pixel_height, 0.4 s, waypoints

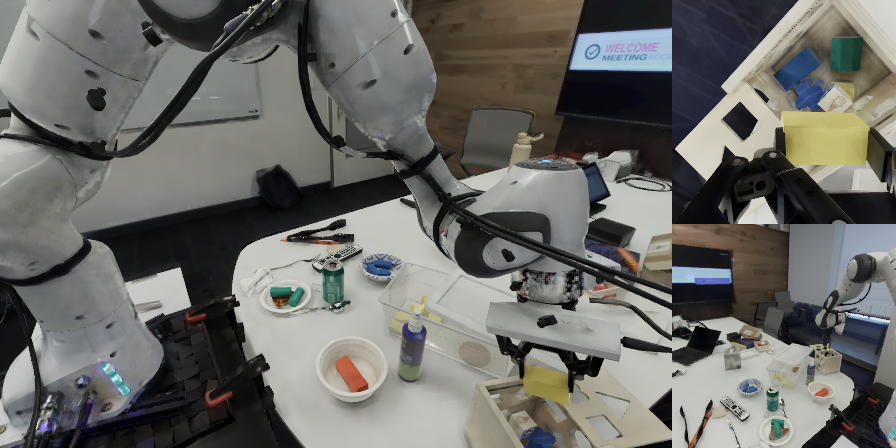R 322 455 344, 20 97 -14, -80 24 55, 59. Camera 652, -1 46 89, 100 2 0

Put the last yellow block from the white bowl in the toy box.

R565404187500500500460
